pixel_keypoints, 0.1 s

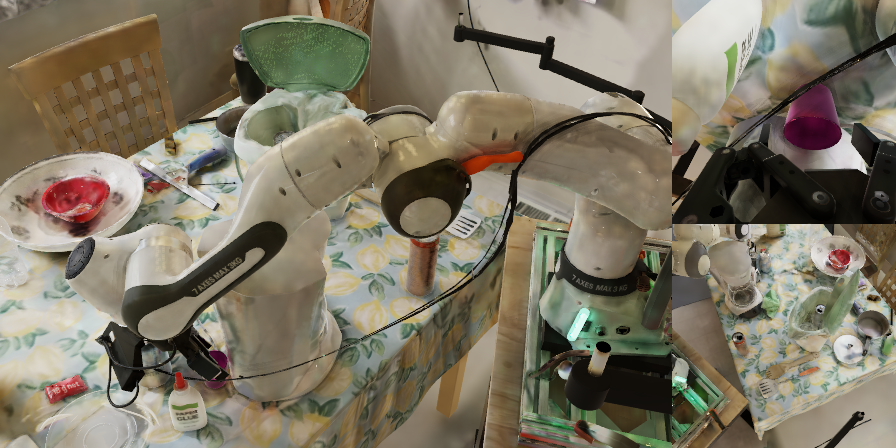R -216 246 1245, 46 57 68, -50 -47 73, 78. Camera 1058, 0 -75 -66

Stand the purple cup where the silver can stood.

R338660500388733503369684499
